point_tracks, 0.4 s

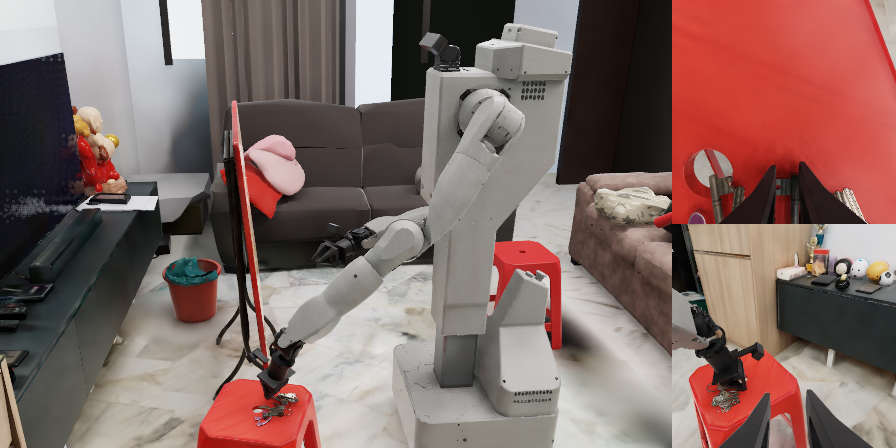R -64 124 1931, -71 32 -63, -70 -24 67, 22. L -199 503 1748, -31 81 50, 55 -28 79, 14. Base. Camera 1092, 0 -94 -34
0: (342.2, 249.1, 2.006)
1: (320.8, 263.7, 1.917)
2: (312.0, 260.0, 1.945)
10: (279.4, 366.2, 1.688)
11: (272.5, 391.2, 1.761)
12: (265.1, 397.1, 1.734)
base: (0.000, 0.000, 0.000)

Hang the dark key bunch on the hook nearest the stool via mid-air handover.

0: (342.2, 249.3, 2.007)
1: (320.8, 264.0, 1.917)
2: (312.0, 260.3, 1.945)
10: (285.4, 358.6, 1.663)
11: (272.7, 380.2, 1.741)
12: (266.6, 385.0, 1.719)
base: (0.000, 0.000, -0.001)
